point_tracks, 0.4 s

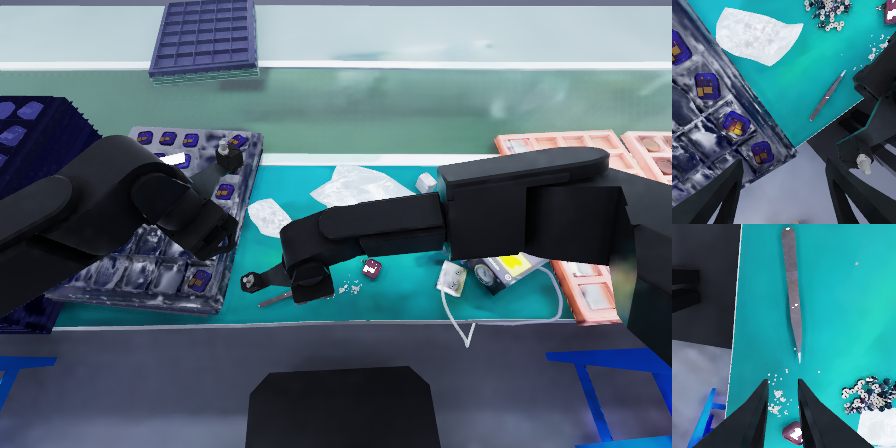R -47 116 562, -1 49 87, -26 -84 47, 23. L -186 15 454, 10 37 92, 79 53 -30, 63. Base. Camera 603, 1 -50 -87
0: (306.5, 261.5, 0.457)
1: (313.8, 296.5, 0.552)
2: (308.8, 275.1, 0.572)
10: (164.2, 197.8, 0.343)
11: (232.7, 249.0, 0.441)
12: (195.9, 219.3, 0.466)
base: (0.000, 0.000, 0.000)

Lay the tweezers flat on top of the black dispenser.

0: (286.9, 261.1, 0.462)
1: (299.1, 298.0, 0.555)
2: (292.2, 275.0, 0.577)
10: (164.4, 197.7, 0.343)
11: (232.7, 248.8, 0.442)
12: (196.0, 219.2, 0.466)
